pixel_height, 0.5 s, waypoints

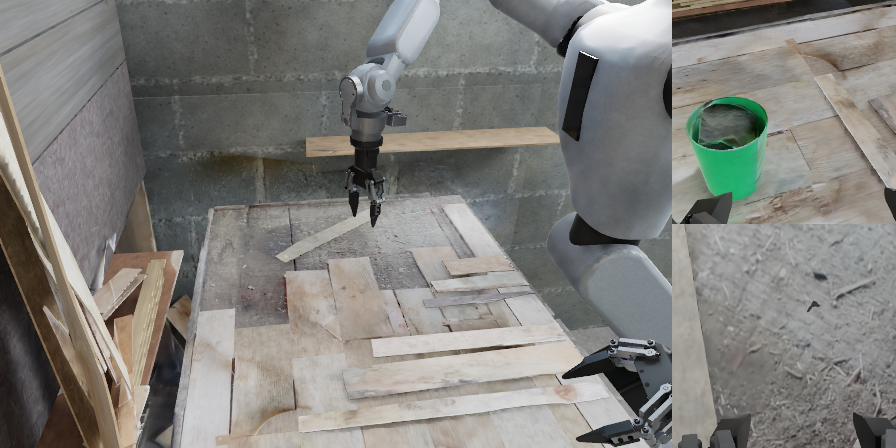R 66 574 1050, 0 100 -3, 61 -3 -79, 63. L 278 485 435, -80 58 17, 18 -3 98, 90. Camera 639, 0 49 87, 100 -1 0

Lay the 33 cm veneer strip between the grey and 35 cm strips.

R330222028503486500499 L573406155
